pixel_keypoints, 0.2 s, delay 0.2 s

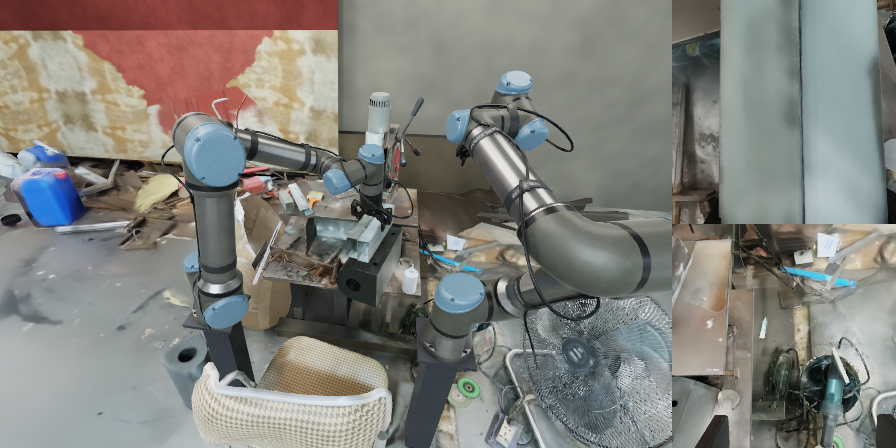R 456 -190 1063, 8 48 87, 98 12 -16, 88. L 129 9 1182, 9 70 71, 90 24 -36, 80. Camera 906, 0 -83 -55

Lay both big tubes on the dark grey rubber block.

L544481495552521501536514489
